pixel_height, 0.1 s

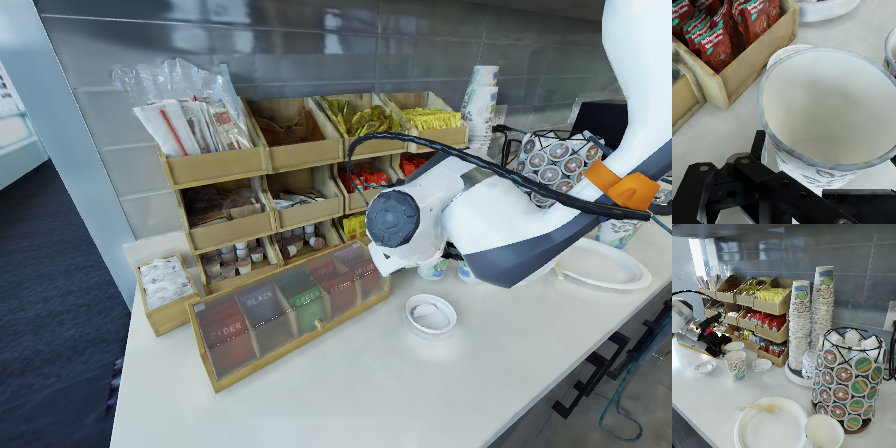R 219 343 510, 46 58 67, 83 -1 -56, 88. Camera 418, -1 47 88, 100 2 0

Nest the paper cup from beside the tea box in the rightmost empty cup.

R434248076500500500499
